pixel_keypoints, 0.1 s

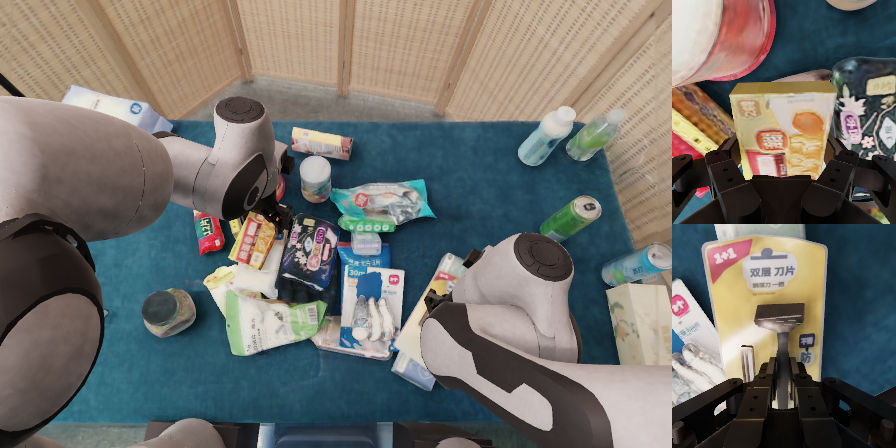R 205 192 745, -11 47 87, 82 54 -19, 10. L -158 -2 846, -7 50 86, 93 34 -13, 69. Camera 851, 2 -38 -93

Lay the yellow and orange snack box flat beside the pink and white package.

R636623479606647480615656482 L418441456444502461407483462
